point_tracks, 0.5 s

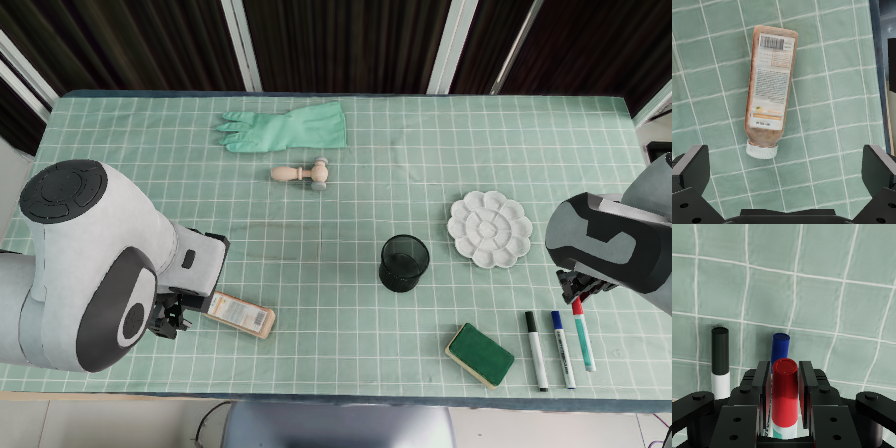R 431 126 790, 0 59 81, 99 -10 7, 16. L -212 104 663, 4 41 91, -21 90 -39, 85. Camera 873, -2 -41 -91
0: (610.5, 258.9, 0.693)
1: (567.4, 295.4, 0.789)
2: (586.8, 293.2, 0.791)
10: (163.0, 268.4, 0.553)
11: (182.4, 328.3, 0.642)
12: (205.6, 261.1, 0.684)

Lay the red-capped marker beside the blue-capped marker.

0: (617.0, 269.7, 0.738)
1: (583.8, 310.0, 0.824)
2: (594.5, 309.6, 0.824)
10: (192.4, 276.9, 0.617)
11: (203.4, 328.4, 0.707)
12: (227.3, 270.9, 0.745)
